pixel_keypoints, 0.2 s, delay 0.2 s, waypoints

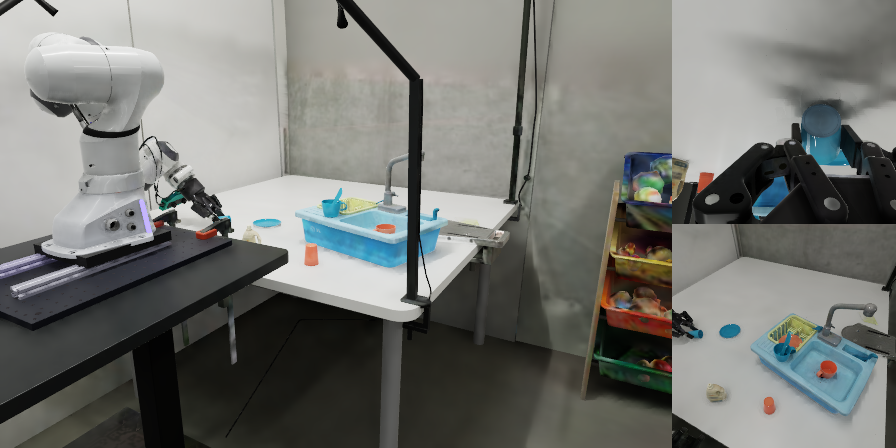R -399 -15 1654, 68 73 2, 26 -27 93, 41. Camera 468, 0 -96 -28

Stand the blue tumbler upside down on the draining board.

R360455501383494513386492490
